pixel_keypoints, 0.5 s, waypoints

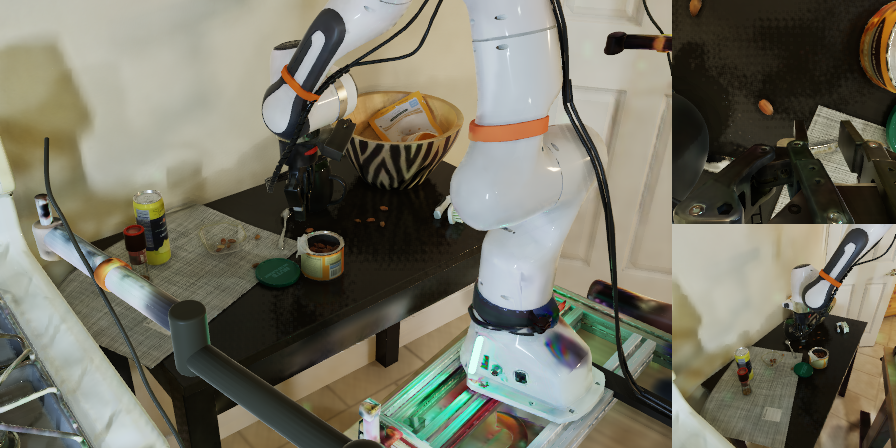R -68 -28 1528, 4 86 51, -24 51 -83, 30. Camera 845, 0 -86 -52

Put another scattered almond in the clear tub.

R531378544532448542529464543
